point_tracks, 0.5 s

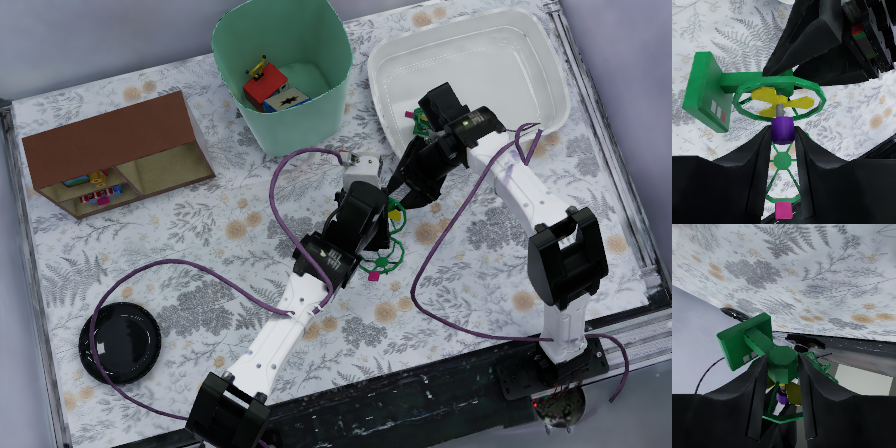R 98 -43 1298, -54 37 76, 75 62 22, 28. L 72 -3 1245, 35 -38 86, 93 8 -35, 20. Camera 1387, 0 -23 -97
0: (434.6, 170.4, 1.207)
1: (381.3, 190.9, 1.292)
2: (401.2, 208.0, 1.303)
10: (355.4, 250.9, 1.142)
11: (389.6, 223.0, 1.238)
12: (367.4, 221.2, 1.252)

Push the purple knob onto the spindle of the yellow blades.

0: (434.8, 170.4, 1.207)
1: (387.0, 196.2, 1.295)
2: (395.3, 203.4, 1.299)
10: (358.2, 240.5, 1.163)
11: (386.0, 212.9, 1.262)
12: (374.9, 212.2, 1.269)
